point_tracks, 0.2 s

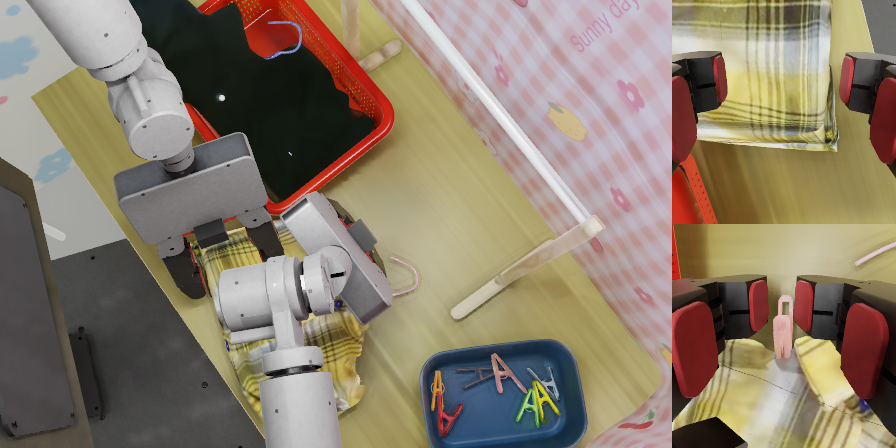R 26 20 1170, 10 -9 99, 60 80 1, 32. L -161 74 1131, 11 52 85, -96 29 -6, 106. Camera 1187, 0 -20 -98
0: (345.4, 245.1, 1.051)
1: (342.3, 223.8, 1.170)
2: (361.3, 249.2, 1.171)
10: (215.3, 232.1, 1.030)
11: (195.6, 282.4, 1.128)
12: (272.4, 259.0, 1.135)

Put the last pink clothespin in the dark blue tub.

0: (344.8, 245.4, 1.055)
1: (341.2, 223.5, 1.174)
2: (361.1, 250.0, 1.175)
10: (215.0, 232.1, 1.031)
11: (195.8, 282.7, 1.129)
12: (272.4, 259.0, 1.136)
